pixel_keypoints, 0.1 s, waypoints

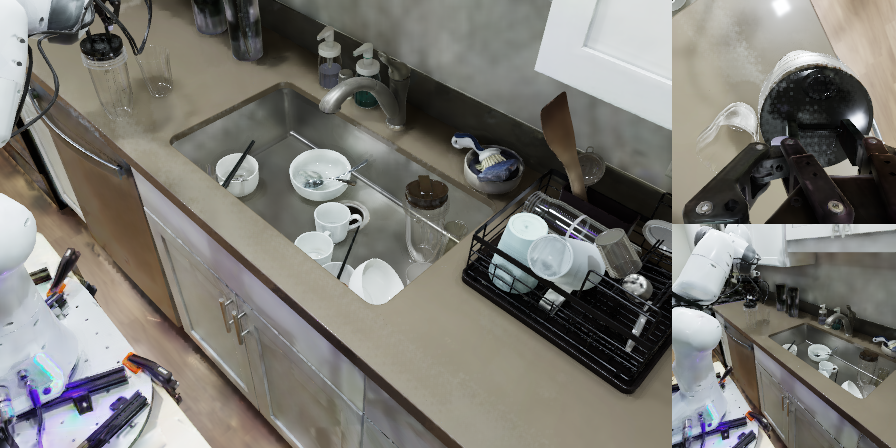R -556 -442 1378, -3 67 75, -97 15 -18, 39. Camera 887, -1 -70 -72

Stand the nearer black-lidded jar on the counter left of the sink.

R251148499270218496261220501
